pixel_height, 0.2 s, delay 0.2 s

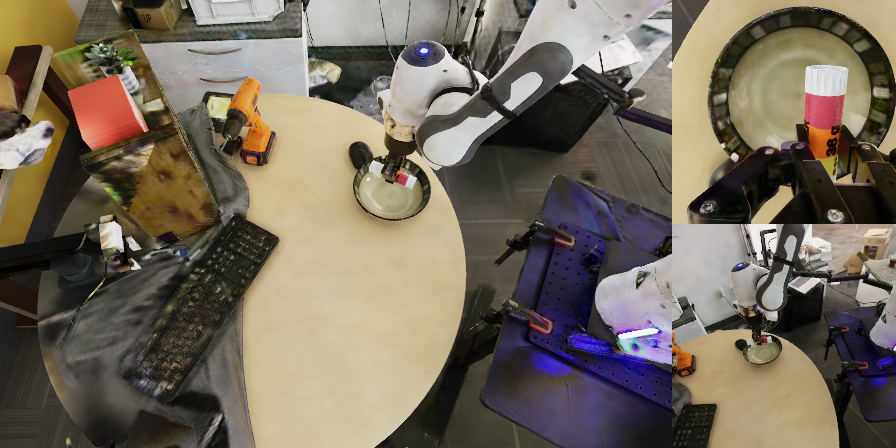R 137 791 541, -1 100 -1, -46 -2 -89, 28. Camera 915, 0 89 46, 100 0 0

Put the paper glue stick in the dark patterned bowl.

R394173126501500497472
